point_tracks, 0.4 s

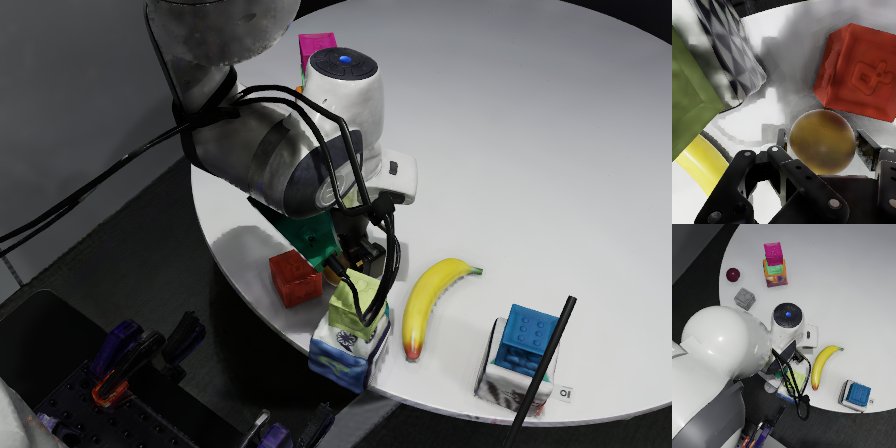R 9 60 901, 0 64 77, -62 -60 50, 70. Camera 754, 0 -64 -77
0: (343.3, 210.4, 0.809)
1: (362.9, 287.5, 0.879)
2: (322.6, 247.0, 0.924)

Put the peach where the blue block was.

0: (342.2, 197.8, 0.789)
1: (350.4, 265.9, 0.871)
2: (332.3, 247.9, 0.891)
